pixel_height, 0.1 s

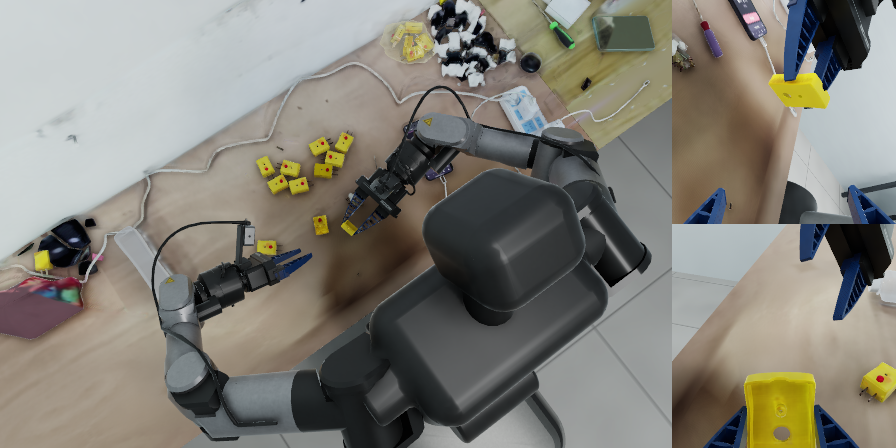R 37 1191 275, -66 31 -69, -74 -8 67, 32. L -78 1175 201, 85 28 45, 45 -84 -31, 60. Camera 1336, 0 97 23, 100 0 0

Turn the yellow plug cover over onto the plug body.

R358221160500502530489 L319246169508494487501
